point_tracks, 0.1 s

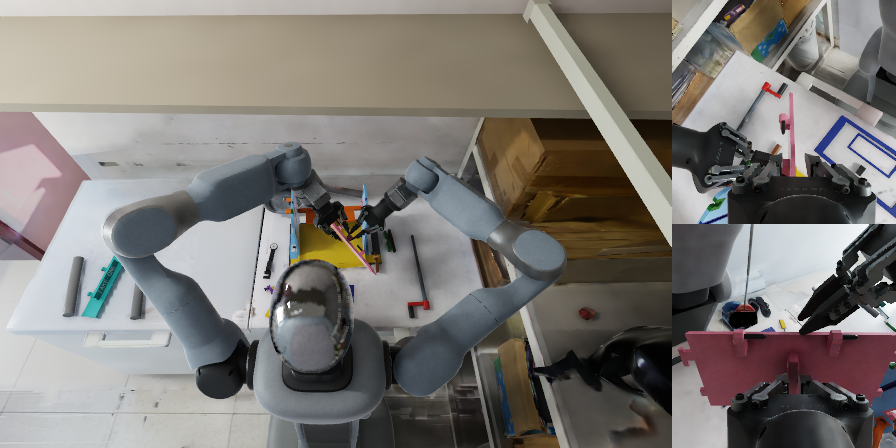R 45 43 1090, -67 60 44, -65 -76 5, 12. L 24 36 1019, 44 60 67, -77 64 -7, 28. Camera 1177, -1 -56 -83
0: (378.0, 214.2, 1.037)
1: (353.6, 241.6, 1.089)
2: (346.9, 233.8, 1.091)
10: (325.6, 210.9, 0.938)
11: (338.2, 241.8, 1.017)
12: (350.6, 231.3, 1.020)

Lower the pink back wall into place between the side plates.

0: (377.7, 214.2, 1.037)
1: (352.1, 240.3, 1.089)
2: (347.9, 235.4, 1.090)
10: (328.6, 215.1, 0.950)
11: (341.0, 245.2, 1.029)
12: (353.4, 234.7, 1.032)
